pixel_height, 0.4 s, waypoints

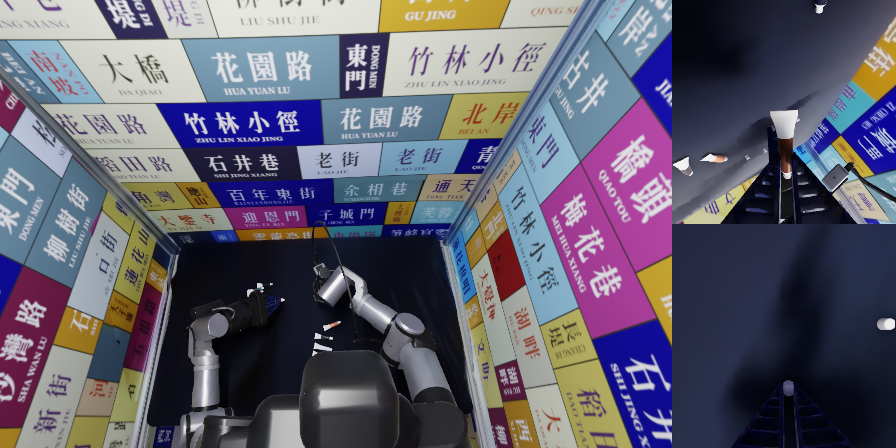R -41 1298 426, -15 95 27, 88 0 48, 11. L -221 1210 374, 58 64 50, -13 -53 83, 11. Camera 1314, -1 87 49, 100 1 0

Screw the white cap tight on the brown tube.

R326293087516495534492 L300300100506501494498
